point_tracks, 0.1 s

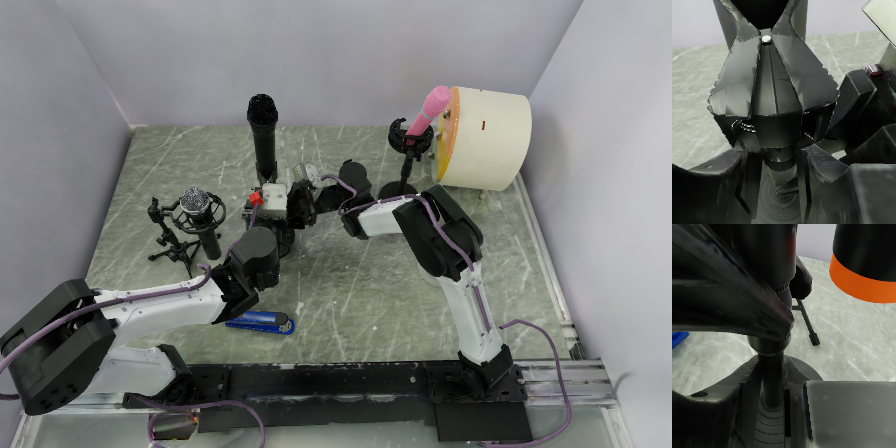R -141 -10 848, -95 23 -22, -30 -86 41, 16. L -137 -42 793, -3 -83 56, 99 4 12, 24. Camera 855, 2 -52 -85
0: (324.3, 208.0, 0.874)
1: (274.5, 226.8, 0.841)
2: (270.7, 212.7, 0.856)
10: (266.0, 254.3, 0.726)
11: (280.8, 204.2, 0.796)
12: (259.1, 203.2, 0.790)

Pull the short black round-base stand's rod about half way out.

0: (324.9, 215.7, 0.897)
1: (275.7, 231.9, 0.869)
2: (273.7, 224.6, 0.879)
10: (267.1, 260.5, 0.746)
11: (275.7, 210.8, 0.814)
12: (266.1, 210.5, 0.812)
